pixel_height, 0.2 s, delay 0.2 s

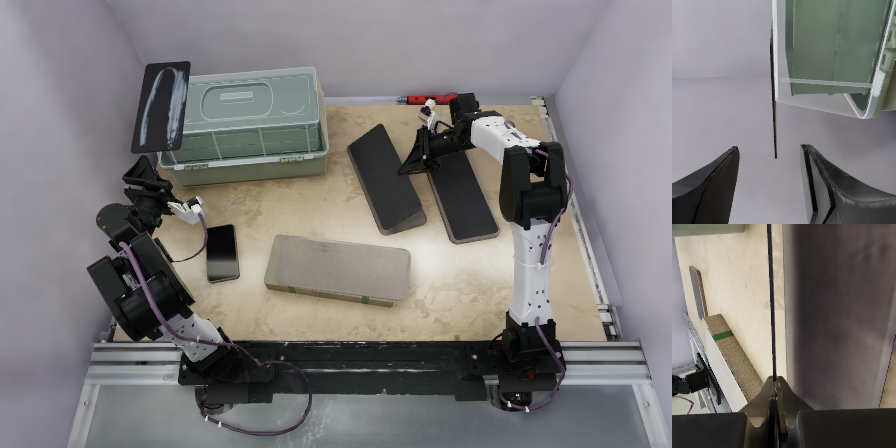R 142 885 635, -85 53 9, 53 83 14, 2. L -425 752 551, 18 1 98, 0 100 -1, 47. Camera 966, -2 88 48, 100 3 0

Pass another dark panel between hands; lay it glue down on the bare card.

R402170070503500501498 L150169214500500500501
